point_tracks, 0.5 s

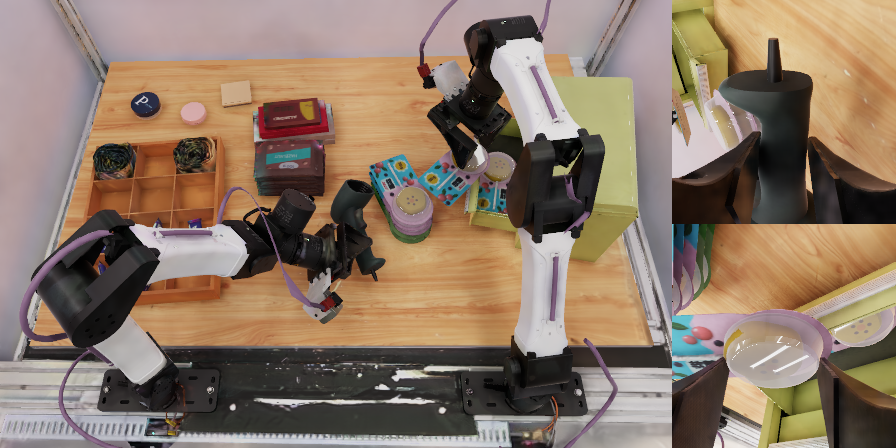R 248 -134 983, -15 46 87, 72 -55 41, 64. L 42 44 958, 83 26 49, -55 49 67, 35. Camera 936, -3 -48 -88
0: (497.8, 108.6, 0.878)
1: (456.5, 162.7, 0.966)
2: (484.9, 140.0, 1.001)
10: (301.8, 231.8, 0.899)
11: (350.7, 255.5, 0.977)
12: (368.6, 241.3, 0.940)

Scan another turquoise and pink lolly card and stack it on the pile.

0: (487.6, 111.8, 0.838)
1: (437.6, 157.3, 0.929)
2: (471.9, 153.9, 0.951)
10: (301.7, 231.7, 0.899)
11: (356.3, 251.1, 0.965)
12: (362.8, 246.0, 0.952)
